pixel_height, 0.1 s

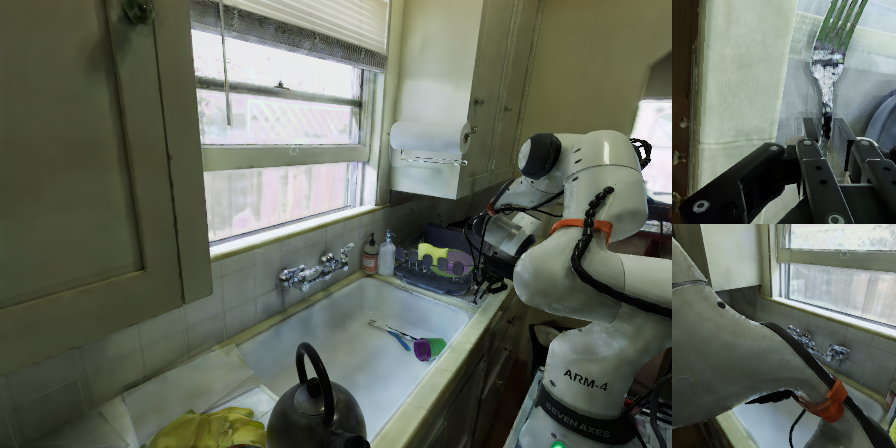R 559 584 1104, -29 94 16, -81 -34 48, 19. Camera 609, 1 28 96, 100 -3 0

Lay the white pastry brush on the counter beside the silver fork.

R479293029500500500501
